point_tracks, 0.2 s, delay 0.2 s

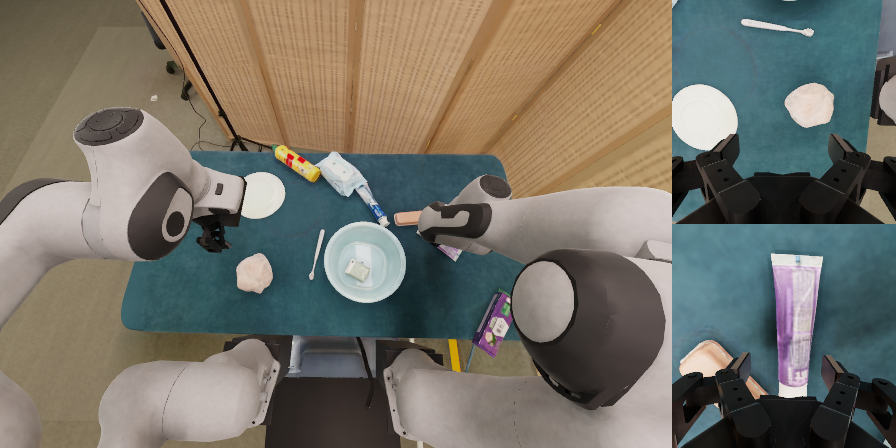R 356 34 840, 1 36 93, -60 75 -29, 68. L -251 7 573, 0 36 93, -5 93 -36, 85. Camera 846, -1 -37 -93
0: (453.8, 220.9, 0.729)
1: (444.3, 224.4, 0.853)
2: (432.3, 243.6, 0.828)
10: (204.7, 204.9, 0.461)
11: (225.7, 248.2, 0.554)
12: (234.7, 206.7, 0.591)

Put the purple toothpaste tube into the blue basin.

0: (451.2, 224.7, 0.747)
1: (442.2, 227.7, 0.872)
2: (430.5, 246.6, 0.846)
